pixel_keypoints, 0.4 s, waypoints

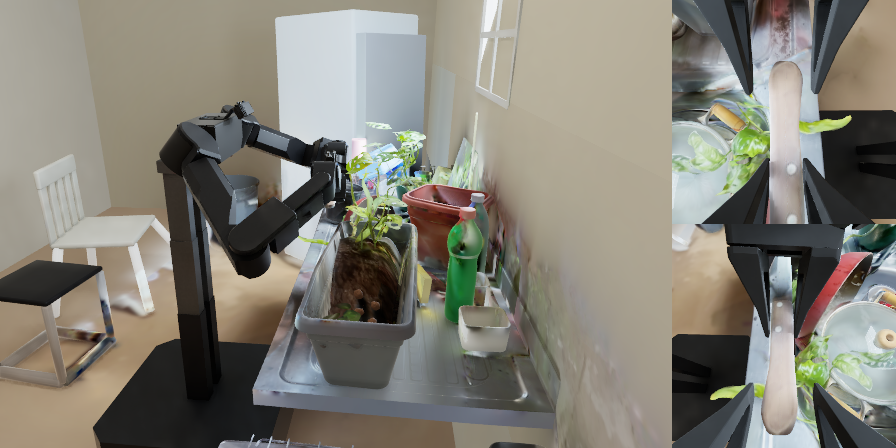R -16 -72 1484, 8 38 92, 100 3 -9, 46. L -11 -80 1554, -9 92 -37, -99 -5 10, 25. Camera 608, 0 -94 -34

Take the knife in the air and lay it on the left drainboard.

R490427479481456480507456480 L500404515495453514501453516
